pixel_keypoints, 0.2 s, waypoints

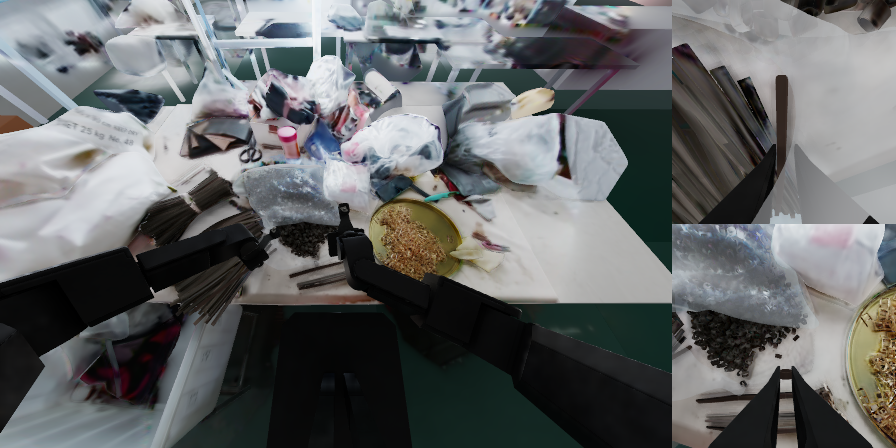R 15 42 594, -17 -9 98, 98 -12 16, 12. L -264 130 638, -7 54 84, 71 61 -34, 20. Base. Camera 639, 1 -49 -87

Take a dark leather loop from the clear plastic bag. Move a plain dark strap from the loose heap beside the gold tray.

R514531500502521502508519498 L411534502427565499418550504 B500500500
